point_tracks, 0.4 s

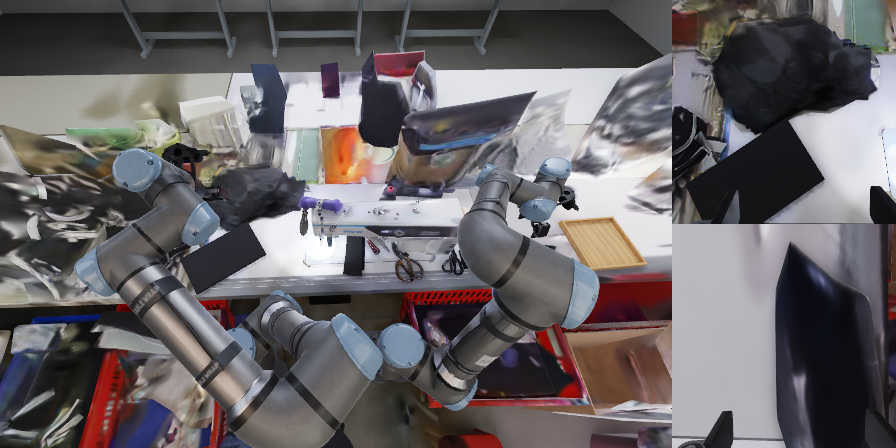R 714 14 1070, 25 57 78, 11 78 -61, 88. L -359 -70 808, -3 8 100, 100 -5 4, 87. Camera 1065, 1 -53 -85
0: (536.8, 207.9, 0.976)
1: (520.0, 216.7, 1.102)
2: (535.0, 239.5, 1.037)
10: (188.4, 190.6, 0.689)
11: (228.1, 198.2, 0.810)
12: (189.5, 200.1, 0.806)

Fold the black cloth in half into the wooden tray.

0: (536.1, 211.9, 1.000)
1: (518.1, 221.9, 1.123)
2: (531.1, 241.6, 1.066)
